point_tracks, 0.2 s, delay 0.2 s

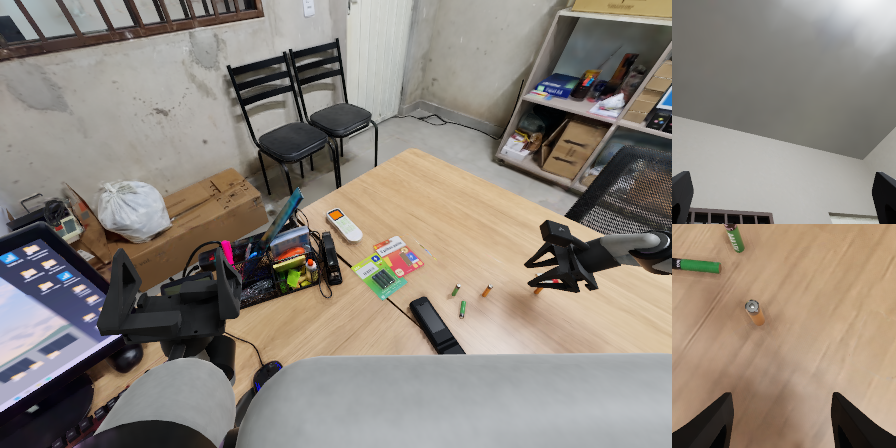R 429 108 592, -55 44 71, 31 -68 66, 48. L -175 38 289, 16 -85 -50, 96 1 28, 89. Base. Camera 602, -2 -70 -72
0: (601.1, 253.8, 0.507)
1: (535.4, 286.7, 0.569)
2: (530.2, 261.7, 0.615)
10: (185.7, 332.9, 0.350)
11: (226.9, 258.5, 0.305)
12: (111.0, 261.3, 0.274)
base: (0.000, 0.000, 0.000)

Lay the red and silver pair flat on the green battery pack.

0: (606.6, 233.0, 0.533)
1: (565.0, 279.8, 0.595)
2: (551.2, 254.6, 0.644)
10: (185.4, 332.8, 0.349)
11: (226.6, 258.3, 0.305)
12: (110.6, 261.2, 0.274)
base: (0.000, 0.000, 0.001)
